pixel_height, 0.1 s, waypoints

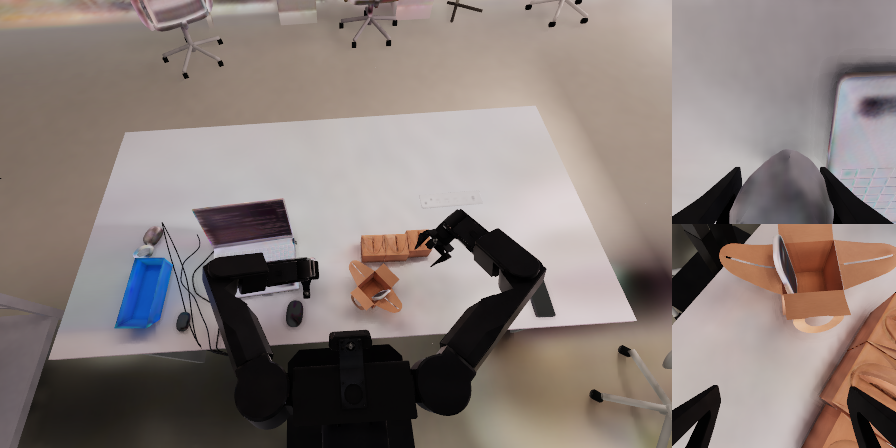R 310 1105 427, -52 76 -39, -59 0 81, 83. L -141 1239 404, -2 99 17, -100 0 -9, 49. Camera 1311, -2 89 45, 100 2 0

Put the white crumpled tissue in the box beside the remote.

R425256206500500500502 L307274074500500500496
